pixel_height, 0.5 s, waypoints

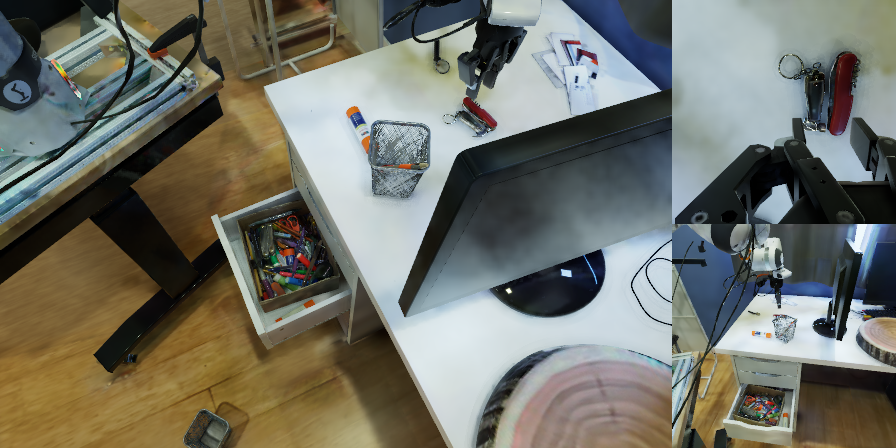R 263 572 579, 5 100 -9, 80 1 60, 40. Camera 666, 0 89 46, 100 0 0

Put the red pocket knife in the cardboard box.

R492084086510499506499
